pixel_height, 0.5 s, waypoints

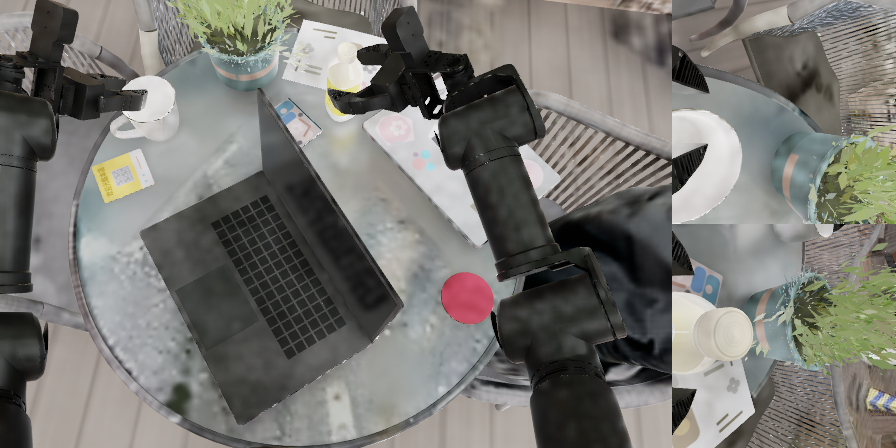R 42 752 566, -72 53 45, 54 0 84, 85. L -312 771 536, 40 74 54, 86 -10 -50, 42. Camera 855, 4 93 37, 100 -4 0

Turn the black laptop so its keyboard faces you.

R364074140504491495500 L111089124500500500501
